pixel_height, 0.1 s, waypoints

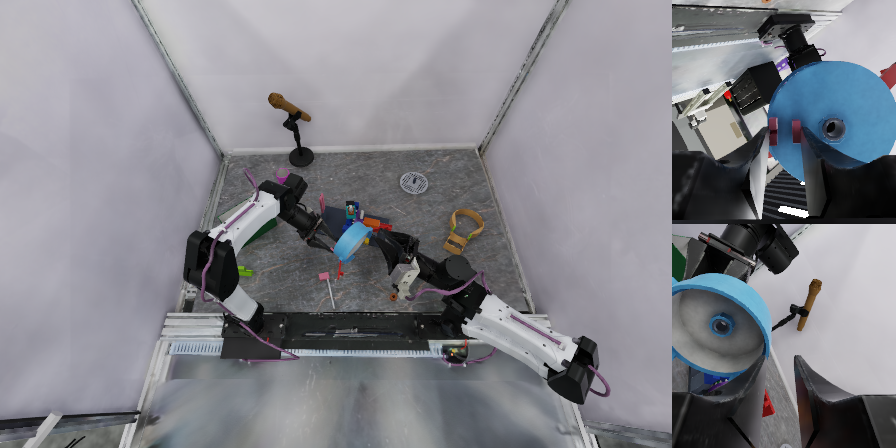R 84 679 346, -87 -18 46, 40 -80 45, 25. L -44 756 364, 72 63 -29, 64 -44 63, 25. Camera 971, -4 87 50, 100 5 0

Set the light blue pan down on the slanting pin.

R381238284501501498499 L336248219488502493475
